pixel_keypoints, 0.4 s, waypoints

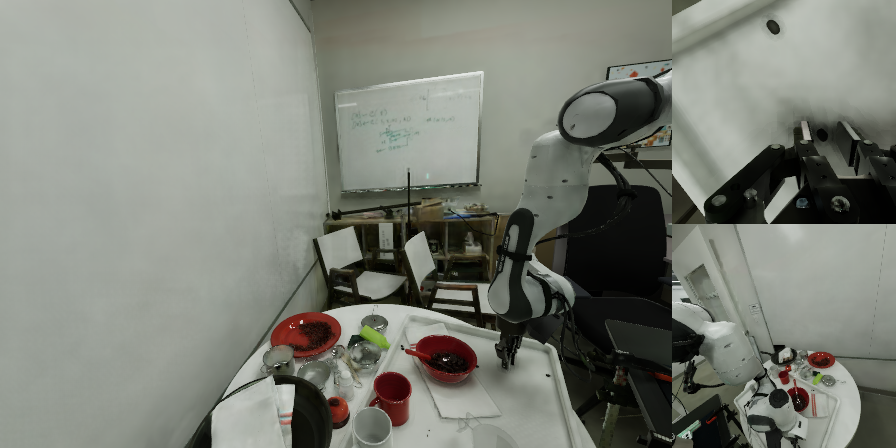R 503 405 781, 8 97 23, -82 19 -54, 24. Camera 632, -8 -97 -24

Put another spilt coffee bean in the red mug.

R673652501672702493668707510
